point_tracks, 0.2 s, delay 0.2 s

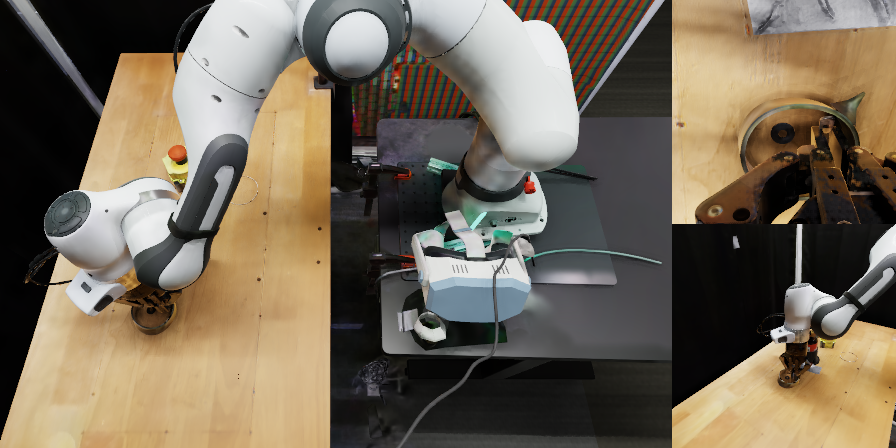R -348 164 865, 3 53 85, 99 -10 3, 9. Camera 865, 0 -45 -89
0: (138.2, 280.6, 0.763)
1: (155.8, 306.2, 0.865)
2: (170.3, 304.6, 0.866)

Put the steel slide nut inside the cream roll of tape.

0: (134.9, 283.8, 0.760)
1: (154.1, 308.8, 0.861)
2: (164.3, 307.8, 0.862)
